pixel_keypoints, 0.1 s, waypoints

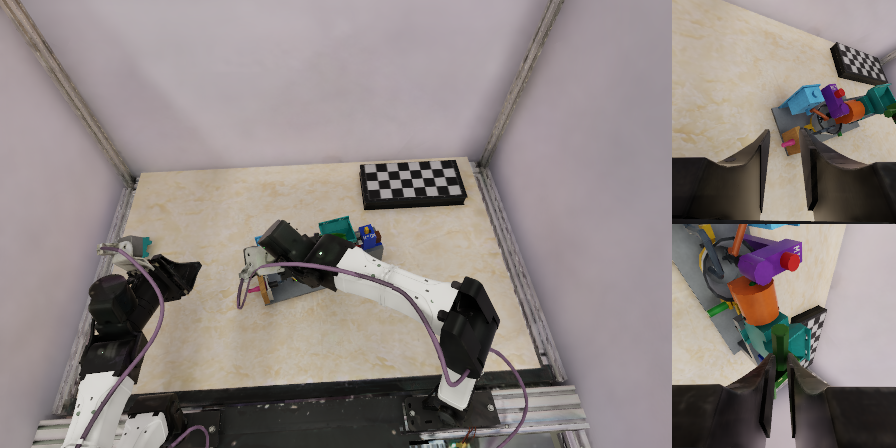R -56 52 884, -21 -12 97, -11 -98 -14, 13. L -319 92 844, 22 -64 74, 88 -21 -44, 32. Camera 983, 0 -56 -83

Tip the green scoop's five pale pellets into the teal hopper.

R478533522466524515465512517 L323630500361559501341568503
